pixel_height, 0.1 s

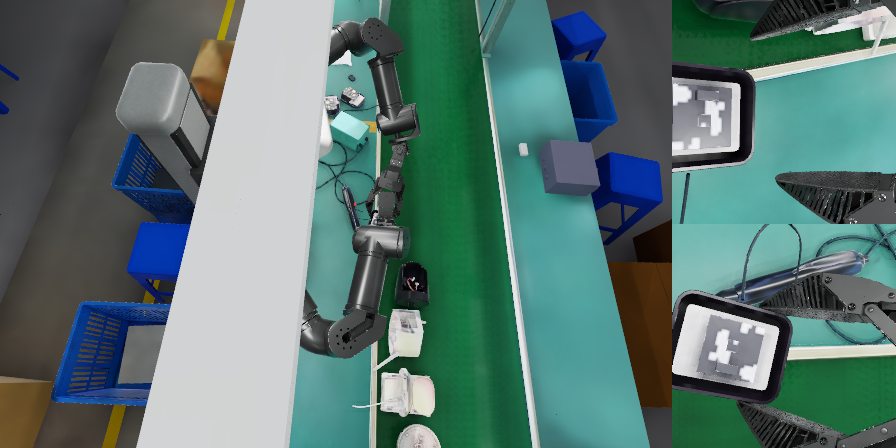R 141 1153 463, 3 90 44, 100 0 -7, 92. L 155 1170 521, -23 70 -67, -95 0 32, 65. Camera 1368, 0 92 39, 100 0 0

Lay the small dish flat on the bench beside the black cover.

R378234228501501500499 L382210198500499500458
